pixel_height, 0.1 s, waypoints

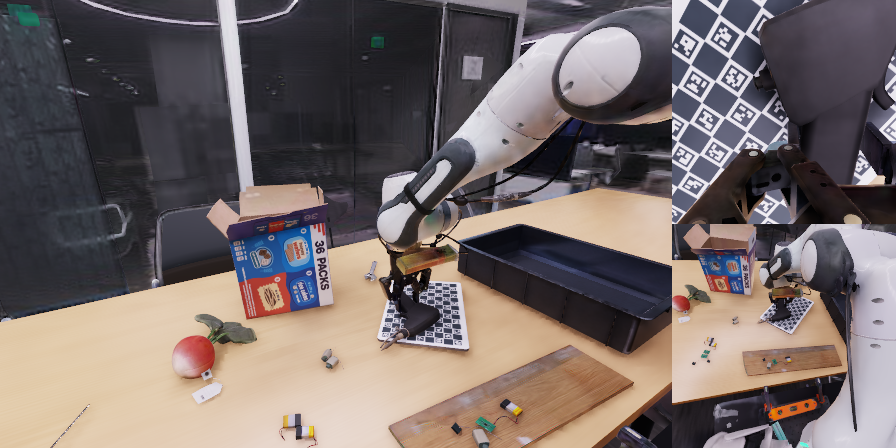R 175 480 739, 10 99 -2, -94 9 -33, 50. Camera 506, -1 32 95, 100 2 0

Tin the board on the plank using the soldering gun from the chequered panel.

R408304029500499499522
